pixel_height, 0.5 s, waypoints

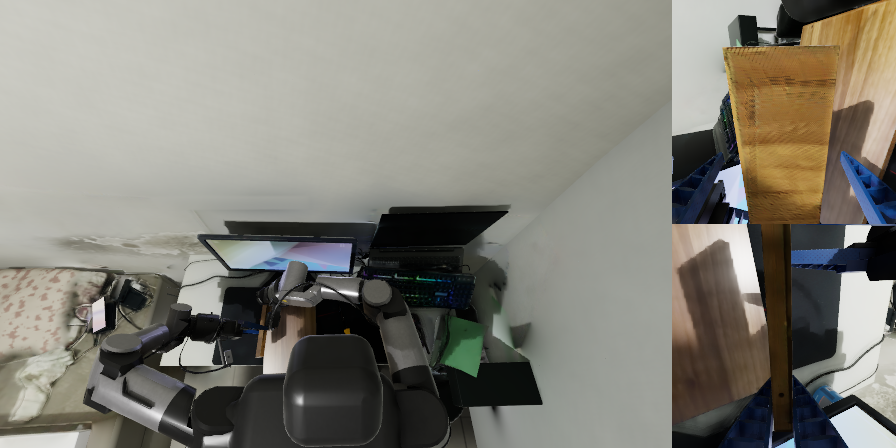R -262 1078 264, -46 89 1, -89 -46 1, 13. L -270 1081 160, 88 47 -1, -47 88 1, 100. Camera 1239, 0 87 49, 100 0 0

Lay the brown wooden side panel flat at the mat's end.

R267301163500501499487 L262330157500500500501
